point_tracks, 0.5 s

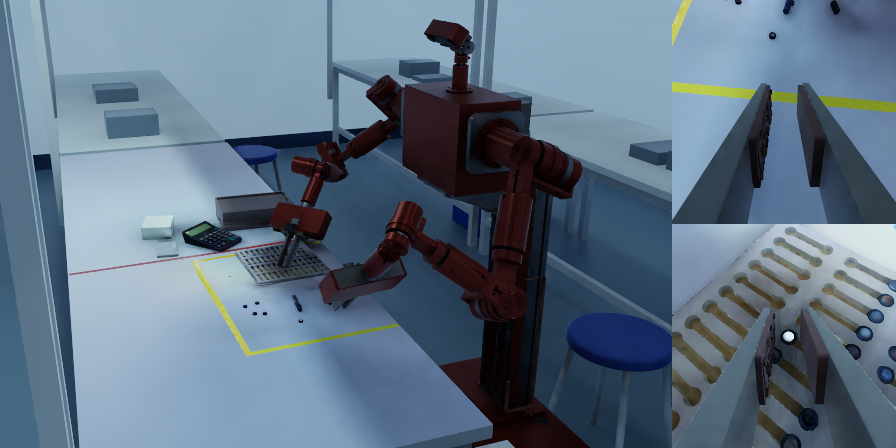R -147 106 2089, -34 88 -34, -87 -16 46, 15. L 10 173 1631, -34 45 83, 88 -16 45, 15. Camera 839, 0 -94 -34
0: (299.0, 224.4, 2.129)
1: (288.7, 263.3, 2.081)
2: (278.2, 260.9, 2.097)
10: (360.6, 282.2, 1.532)
11: (347.5, 301.9, 1.639)
12: (333.5, 305.2, 1.623)

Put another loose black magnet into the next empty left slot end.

0: (298.5, 222.2, 2.126)
1: (287.9, 260.7, 2.075)
2: (277.5, 258.4, 2.090)
10: (360.6, 282.2, 1.532)
11: (347.6, 302.0, 1.639)
12: (333.5, 305.2, 1.623)
